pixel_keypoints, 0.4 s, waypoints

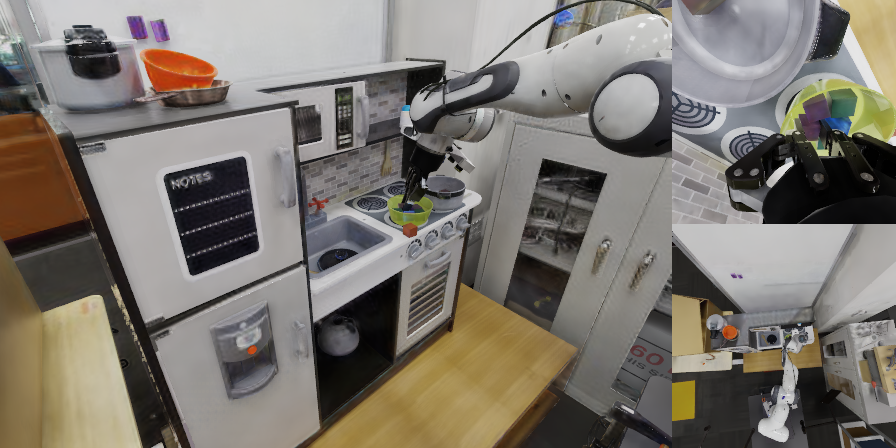R 192 -53 988, -28 83 48, -1 50 -87, 25. Camera 469, -3 -88 -48

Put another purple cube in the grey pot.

R589374465571436456572441478
